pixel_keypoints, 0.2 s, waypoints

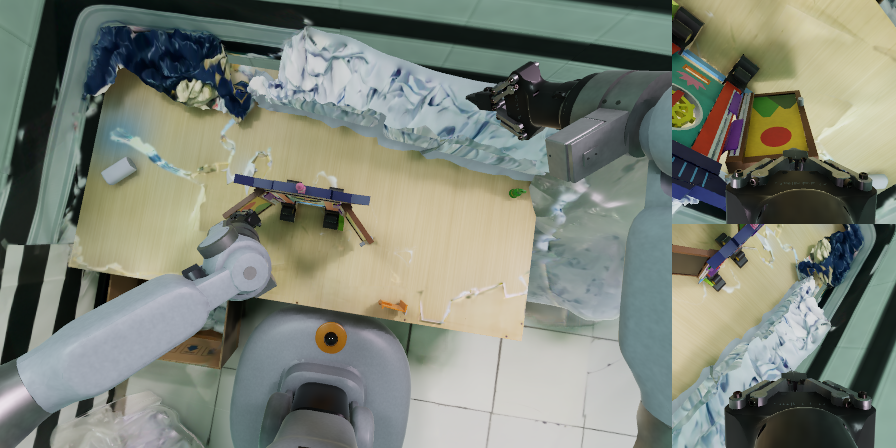R 204 -191 514, -34 -39 86, -42 -75 -51, 0. L -223 -23 770, -27 -29 92, -85 51 -9, 0. Camera 987, -1 -6 -100

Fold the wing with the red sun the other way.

R702322499 L400506500395486500403479500
